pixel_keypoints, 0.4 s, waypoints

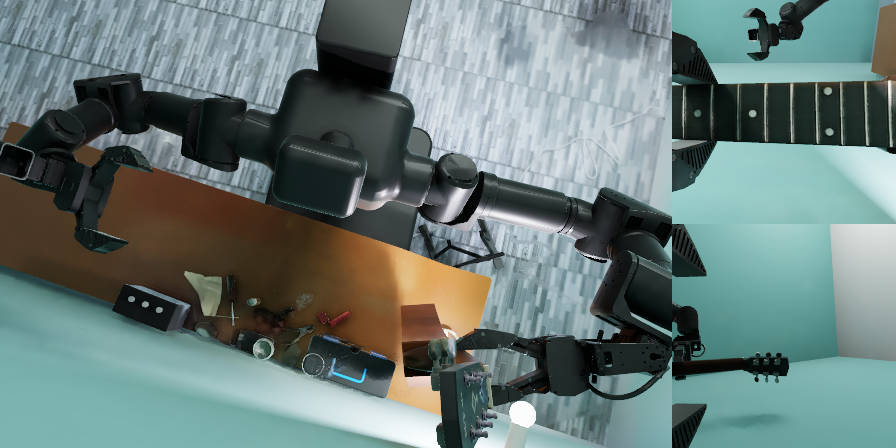R -288 -25 707, 83 20 -51, -29 95 -10, 108. L 179 210 707, -100 5 7, 4 98 -19, 49. Camera 1494, 0 -17 -99

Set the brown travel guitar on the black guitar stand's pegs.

R259454500320414500292537500 L771706596701748597695724584
